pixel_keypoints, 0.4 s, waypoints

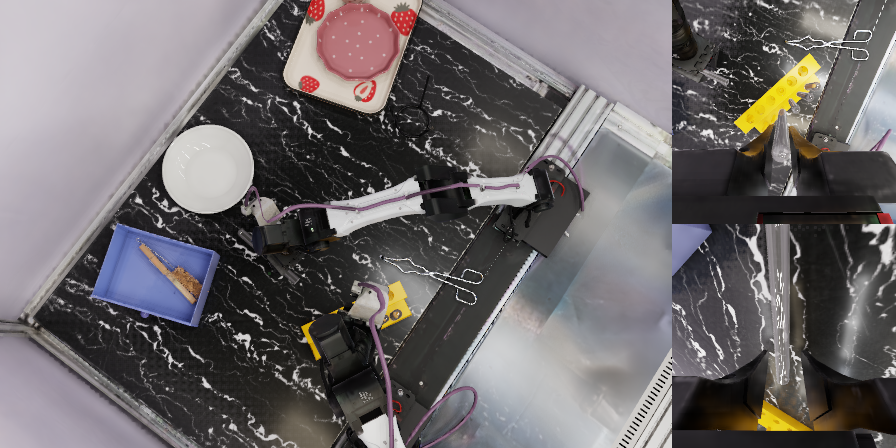R -124 83 1480, -45 19 87, 63 -63 46, 39. L 42 190 1239, 18 -45 87, 96 27 -6, 18. Camera 1494, 0 -19 -98

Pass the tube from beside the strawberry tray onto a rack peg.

R466544502437566504450547500 L512712506529655506517650505
